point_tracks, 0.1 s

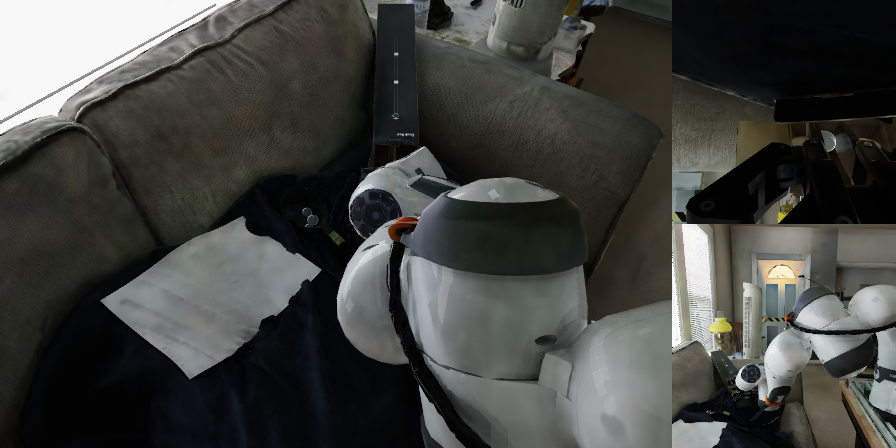R 123 -91 1014, 22 -23 95, -96 -22 17, 17. Camera 818, 0 -67 -74
0: (393.9, 186.0, 0.900)
1: (410.7, 177.9, 1.011)
2: (391.5, 174.0, 1.017)

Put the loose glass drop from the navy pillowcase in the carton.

0: (396.1, 180.1, 0.920)
1: (408.4, 169.7, 1.031)
2: (398.0, 167.8, 1.034)
